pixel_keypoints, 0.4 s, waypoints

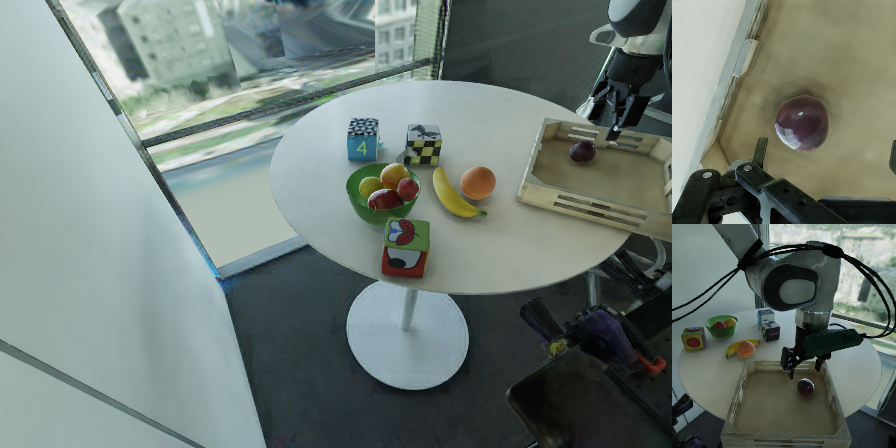R 594 -212 722, 9 71 70, -13 71 -69, 88. Camera 513, -9 -70 -71

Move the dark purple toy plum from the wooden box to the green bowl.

R786278517747341516767377519
